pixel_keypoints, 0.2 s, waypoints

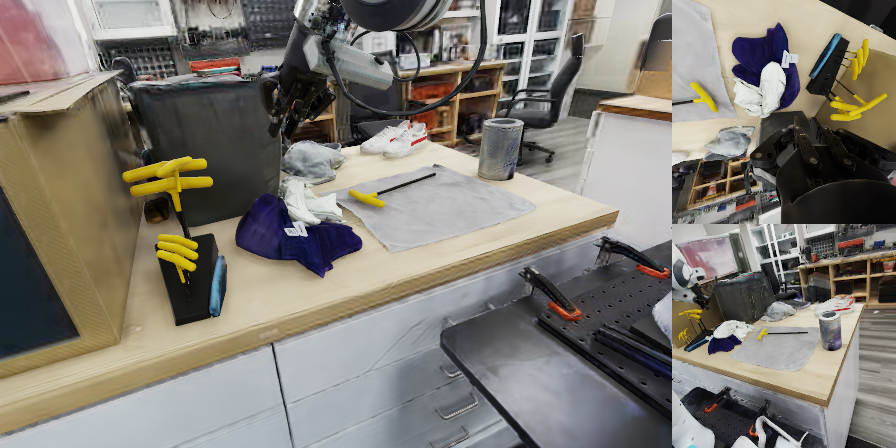R -92 -160 593, -43 68 60, -78 6 -63, 26. Camera 374, -6 -88 -47

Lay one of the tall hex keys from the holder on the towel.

R457263409432365420411365401
